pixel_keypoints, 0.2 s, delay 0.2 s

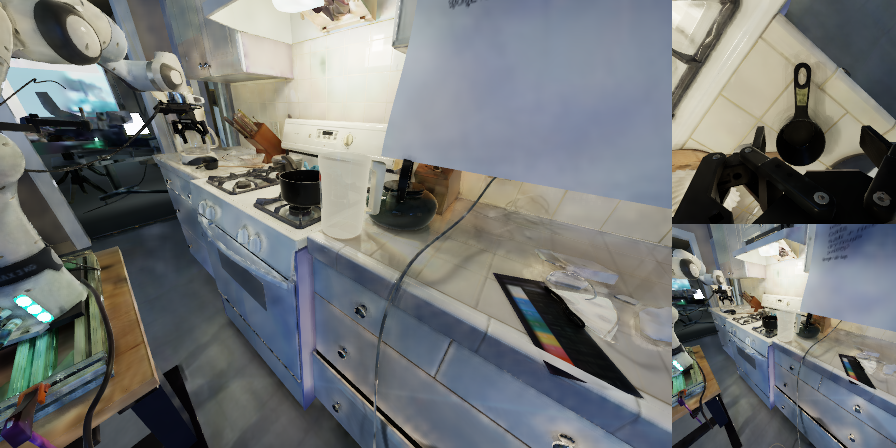R -681 -389 1039, -1 82 57, -100 -2 1, 87. Camera 312, 2 -88 -48

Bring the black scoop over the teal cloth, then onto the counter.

done
